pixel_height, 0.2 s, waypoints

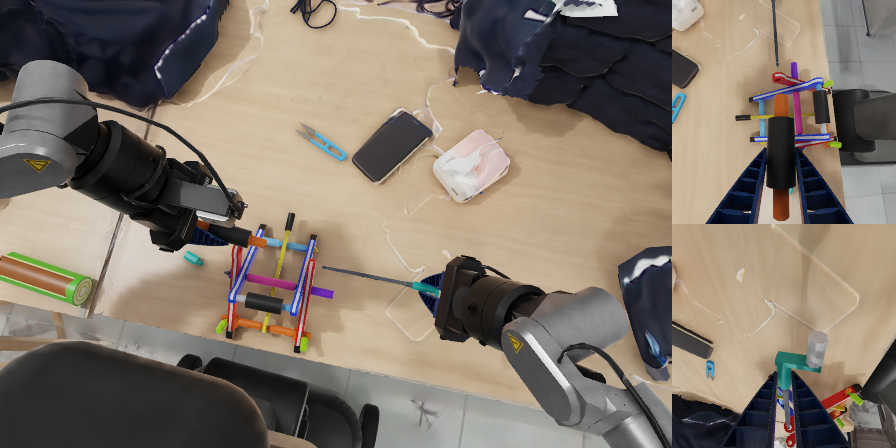R 144 780 71, -33 90 26, -21 20 -96, 13. L -166 688 145, 49 85 -21, -25 -9 -96, 27. Camera 911, 0 98 22, 100 0 0

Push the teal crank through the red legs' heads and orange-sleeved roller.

R424288131500500500487 L236237246504497494474
